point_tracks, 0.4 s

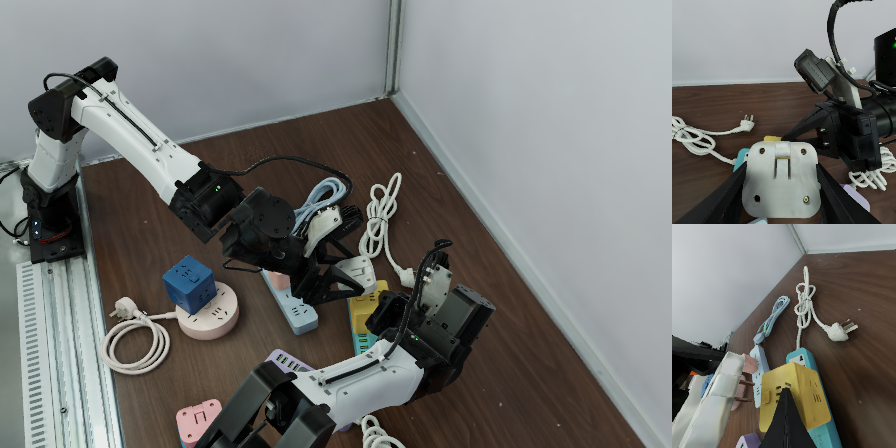R 75 112 984, -31 -37 87, 77 44 46, 0. L 24 74 957, 87 29 40, 13 64 -76, 64. Camera 896, 0 -69 -73
0: (419.0, 339.3, 0.879)
1: (380.5, 295.0, 0.979)
2: (390.1, 300.0, 0.989)
10: (278.6, 251.7, 0.909)
11: (356.4, 294.7, 0.925)
12: (347.8, 254.9, 0.989)

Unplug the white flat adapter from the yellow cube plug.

0: (421.3, 332.1, 0.871)
1: (382.0, 285.7, 0.969)
2: (392.0, 290.2, 0.978)
10: (262.8, 228.3, 0.897)
11: (342.3, 265.0, 0.905)
12: (339.2, 252.7, 0.945)
